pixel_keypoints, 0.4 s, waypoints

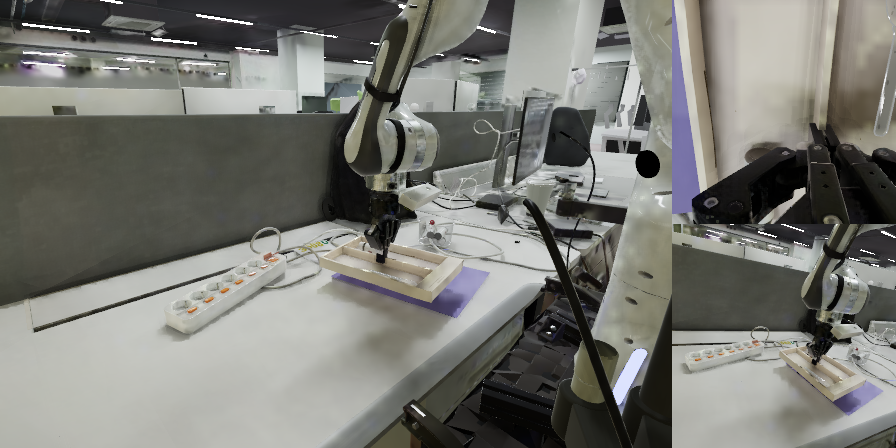R 109 79 839, 0 95 31, -61 25 -75, 5. Camera 407, 0 -95 -31

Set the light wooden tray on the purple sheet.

R573476556571543549568546556
